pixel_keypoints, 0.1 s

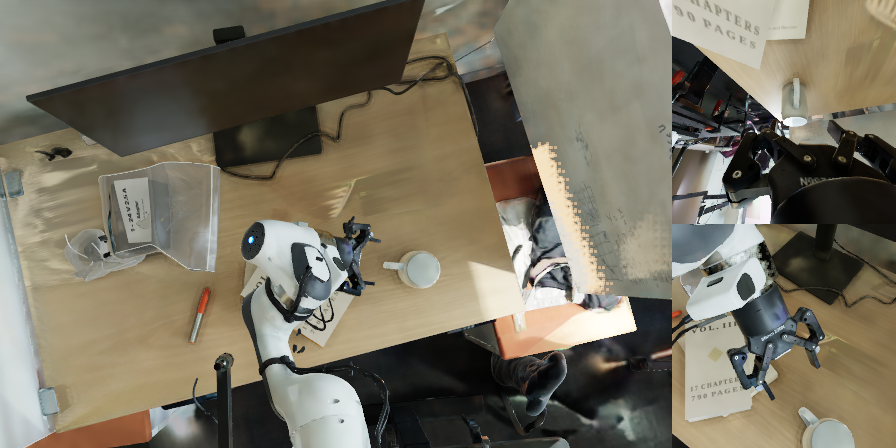R 83 83 1228, 66 16 74, 15 -99 8, 88. Camera 1408, -1 -9 -100

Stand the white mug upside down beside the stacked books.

done
